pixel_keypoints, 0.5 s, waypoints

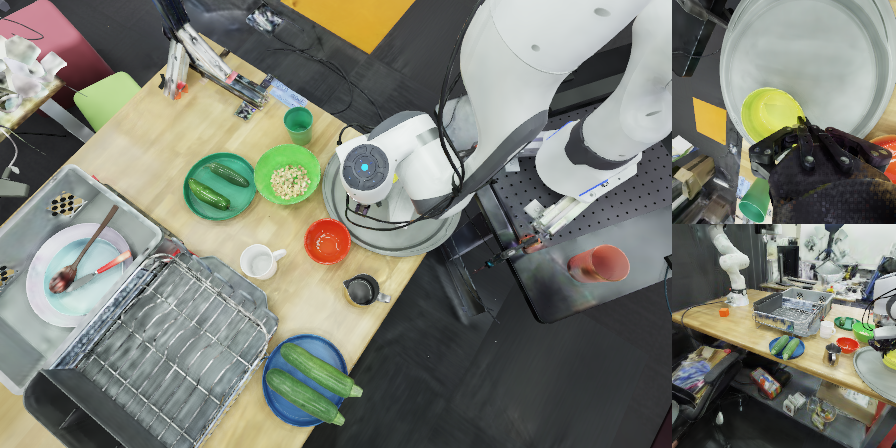R 84 -75 861, 13 3 99, -36 93 2, 4. Camera 854, 0 -28 -96

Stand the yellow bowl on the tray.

R528445506531450505529460505
